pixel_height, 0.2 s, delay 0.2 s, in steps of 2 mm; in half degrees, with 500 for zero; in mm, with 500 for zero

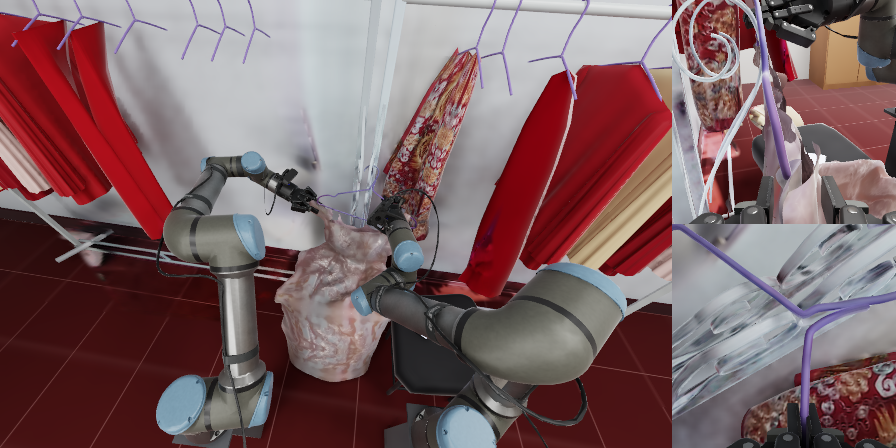R 199 627 680, -6 19 98, 53 -83 19, 6. L -51 726 730, 87 27 -40, -41 -2 -91, 35. Camera 1587, 2 75 66, 100 -3 0

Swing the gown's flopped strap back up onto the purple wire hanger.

R386200480499500498494 L320206437508501526465
